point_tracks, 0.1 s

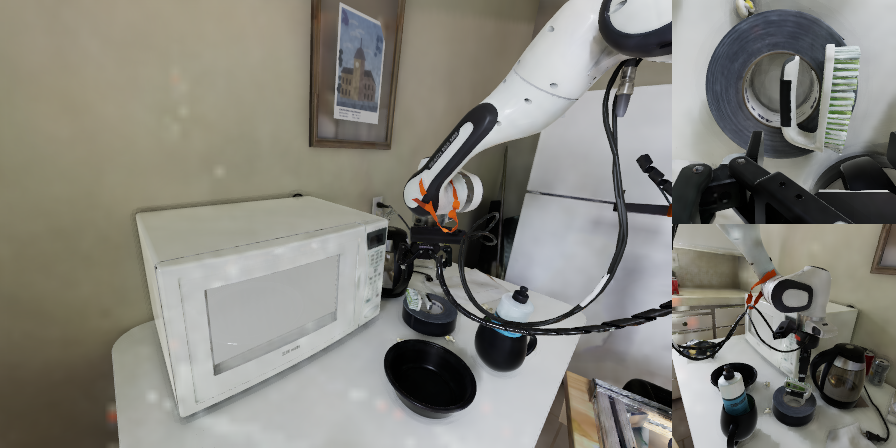R 251 159 786, -1 96 29, -99 -5 11, 88. Camera 495, 4 -96 -29
0: (425.9, 239.5, 0.751)
1: (440.3, 279.2, 0.780)
2: (402.6, 276.6, 0.792)

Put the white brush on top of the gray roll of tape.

0: (429.2, 233.3, 0.737)
1: (442.9, 274.3, 0.765)
2: (404.5, 271.0, 0.777)
